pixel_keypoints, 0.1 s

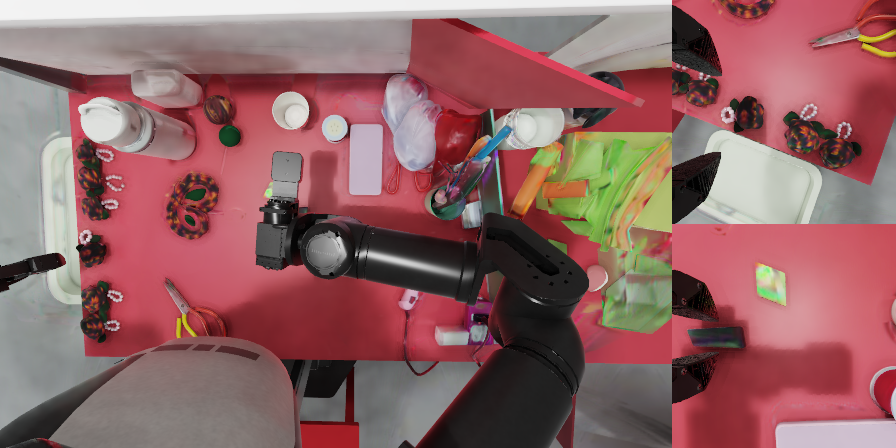R -77 -5 825, 5 -10 99, 100 9 -4, 32. L -545 81 738, 9 -7 99, -94 32 11, 78. Camera 848, -4 10 -99

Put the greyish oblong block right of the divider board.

R457505519452496517479499516 L151585500189577500235551500
